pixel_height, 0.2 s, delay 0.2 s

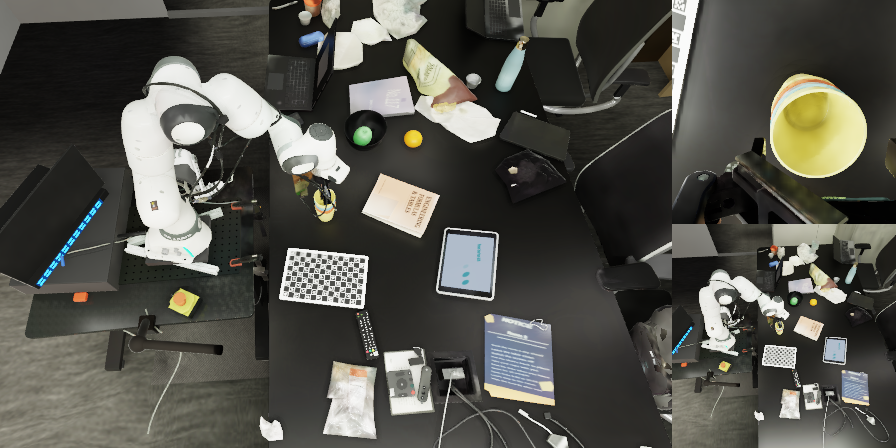R -46 1331 808, 0 100 0, -19 0 98, 88. Camera 1495, 0 89 46, 100 0 0

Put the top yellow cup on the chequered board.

R324197142500500500500
